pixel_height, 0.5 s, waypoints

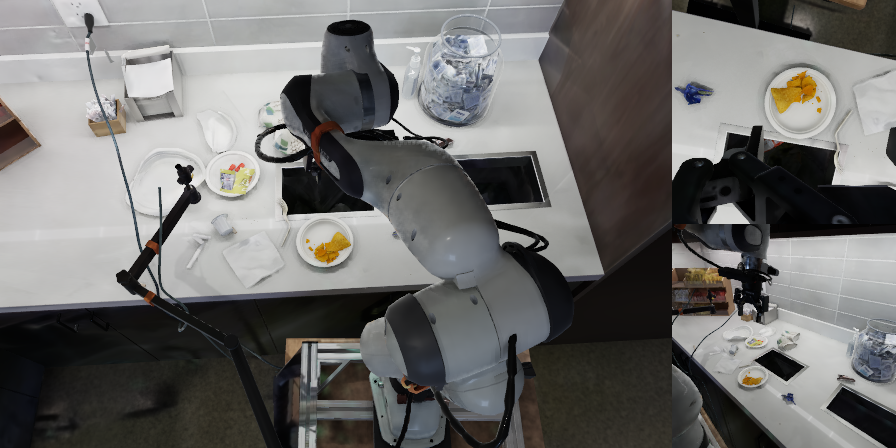R 9 923 569, -2 98 -22, -97 -8 -24, 88. Camera 1257, 0 89 45, 100 0 0

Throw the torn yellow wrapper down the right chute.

R290175210493525495500
